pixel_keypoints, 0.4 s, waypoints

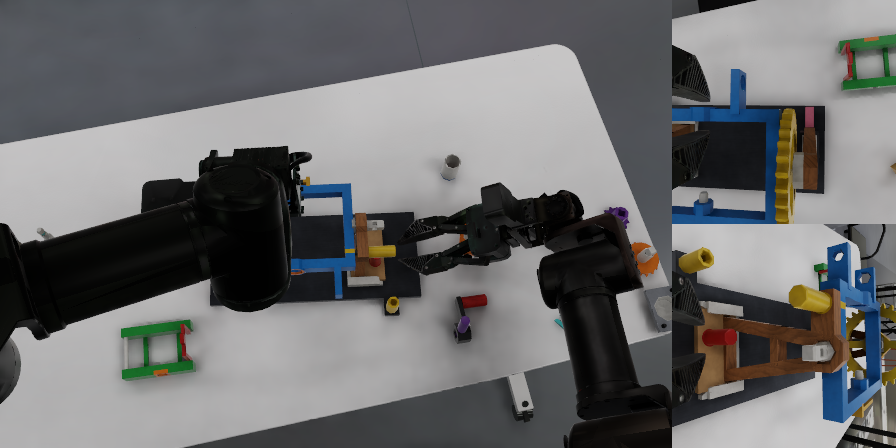R 110 44 1104, -87 21 45, -4 -93 36, 25. L -84 40 943, 2 36 93, -4 -93 36, 26. Camera 1099, 0 -37 -93

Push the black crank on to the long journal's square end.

R645516495575562494573518496 L428497500439519501440570499
